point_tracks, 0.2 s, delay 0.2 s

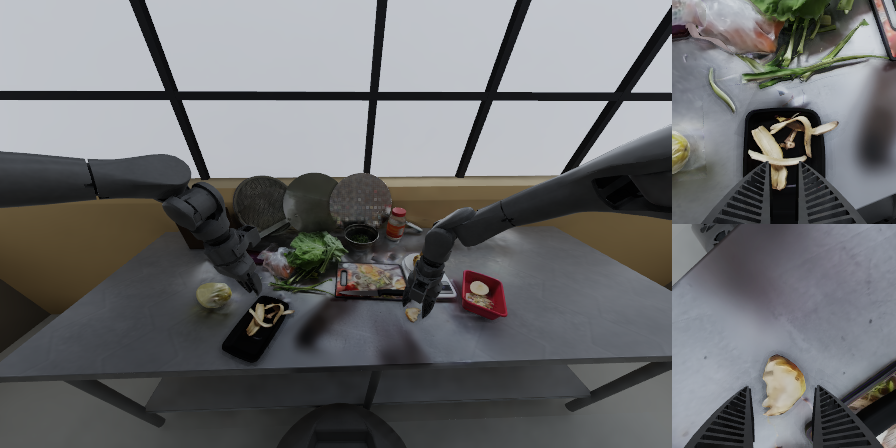R 291 314 697, 0 84 54, -77 -34 53, 61. L -263 211 603, 6 75 66, 94 18 -29, 24. Base. Camera 672, 0 -84 -54
0: (422.4, 287.3, 0.632)
1: (425.6, 315.1, 0.676)
2: (404.0, 302.4, 0.719)
10: (239.3, 267.4, 0.524)
11: (259.8, 291.7, 0.597)
12: (248.6, 287.8, 0.610)
base: (0.000, 0.000, 0.000)

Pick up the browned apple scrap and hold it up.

0: (421.6, 290.8, 0.640)
1: (425.1, 318.3, 0.683)
2: (403.3, 305.2, 0.727)
10: (239.3, 267.3, 0.524)
11: (259.7, 291.6, 0.597)
12: (248.6, 287.8, 0.610)
